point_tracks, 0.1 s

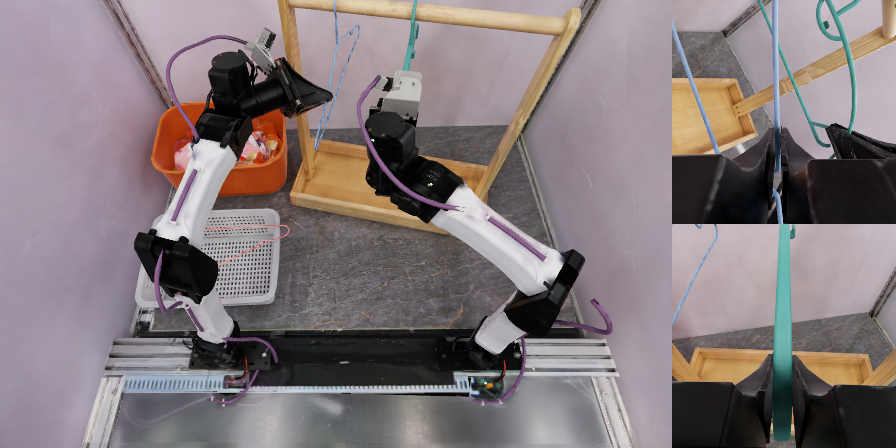R 119 -207 715, 23 -82 53, 97 17 -16, 13. L -24 -266 755, 83 -45 33, 36 -2 -93, 4. Camera 956, -3 -50 -86
0: (388.0, 162.3, 0.651)
1: (388.9, 116.3, 0.717)
2: (406.0, 118.3, 0.712)
10: (272.5, 115.2, 0.715)
11: (326.3, 92.2, 0.744)
12: (322.4, 96.3, 0.766)

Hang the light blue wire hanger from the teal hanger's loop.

0: (391.8, 163.6, 0.648)
1: (394.7, 117.4, 0.713)
2: (405.1, 118.5, 0.710)
10: (268.7, 109.4, 0.691)
11: (324.1, 84.7, 0.718)
12: (320.8, 88.0, 0.736)
